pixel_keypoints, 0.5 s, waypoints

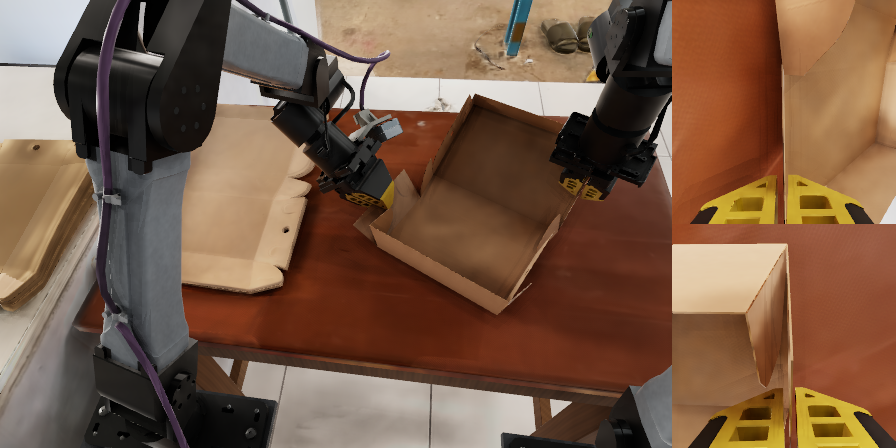R 321 -47 595, 15 50 85, 79 46 -40, 2. L 68 -34 652, 71 63 29, 47 -12 -88, 1. Camera 542, -8 -58 -81

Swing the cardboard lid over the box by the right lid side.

R739452366739443389753452390 L486382495551463503543467497
